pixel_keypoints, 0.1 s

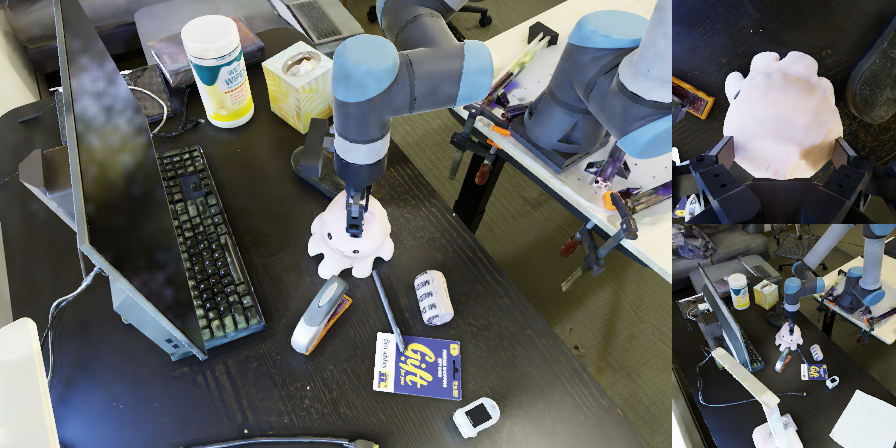R 38 -22 753, 2 56 83, 13 -82 56, 85. Camera 718, -2 -57 -82

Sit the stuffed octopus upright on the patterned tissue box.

R523419520518527518525453517
